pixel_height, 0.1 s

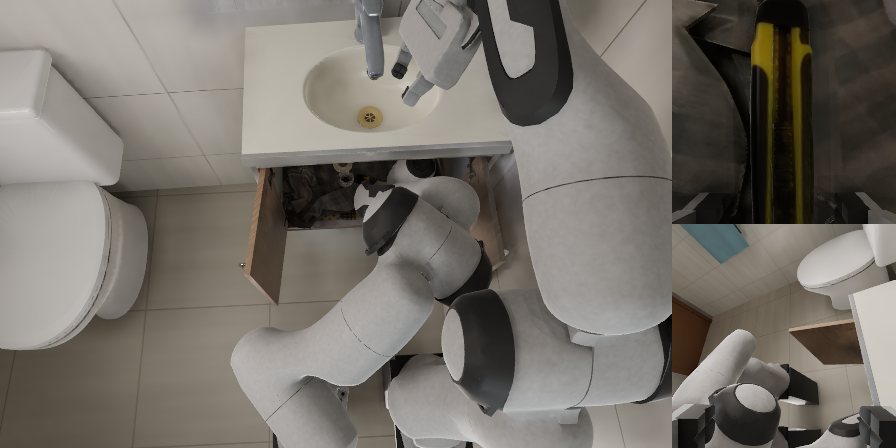R 85 489 376, -48 74 -48, -6 52 86, 78. L 151 1168 517, -10 97 21, 33 -16 93, 54. Camera 1199, -2 94 33, 100 2 0

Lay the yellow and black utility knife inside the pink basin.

R405082710500500500500 L394190031500500500497
